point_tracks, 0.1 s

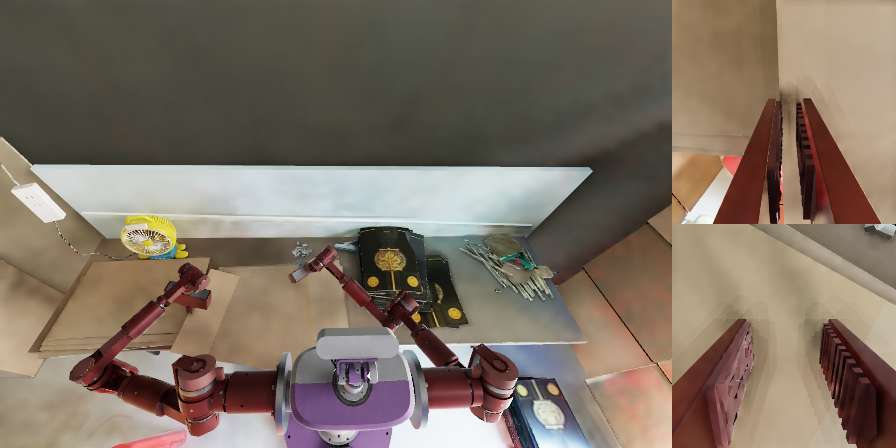R -174 236 1302, -33 24 91, 78 -47 41, 31. L -629 371 1129, -31 70 64, 95 28 15, 6. Camera 1224, 3 -63 -78
0: (306.6, 269.3, 1.192)
1: (296.8, 274.1, 1.291)
2: (305.2, 268.6, 1.312)
10: (188.7, 295.3, 1.052)
11: (193.4, 310.6, 1.131)
12: (187.2, 309.2, 1.127)

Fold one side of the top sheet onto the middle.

0: (306.7, 269.8, 1.192)
1: (297.1, 274.6, 1.291)
2: (305.5, 269.1, 1.312)
10: (186.6, 296.1, 1.044)
11: (189.2, 311.0, 1.122)
12: (184.3, 309.9, 1.118)
